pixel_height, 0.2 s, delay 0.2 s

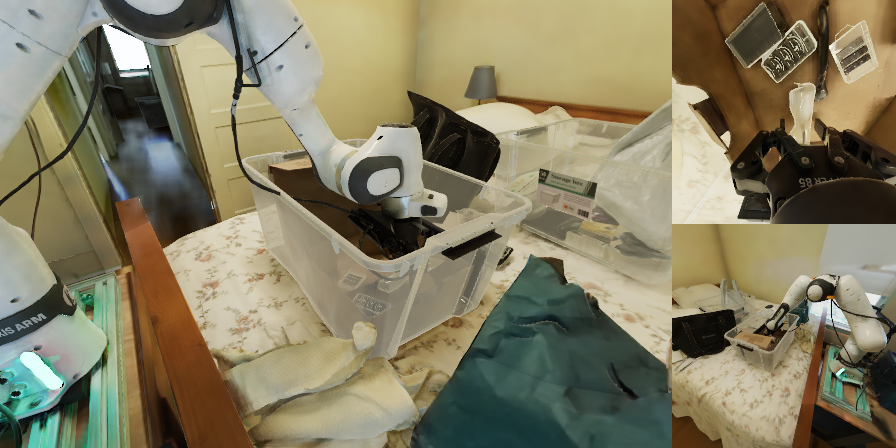R 151 491 603, 12 99 -6, -38 10 92, 56. Camera 542, -1 50 87, 100 3 0

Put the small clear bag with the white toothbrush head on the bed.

R406276051500500501501
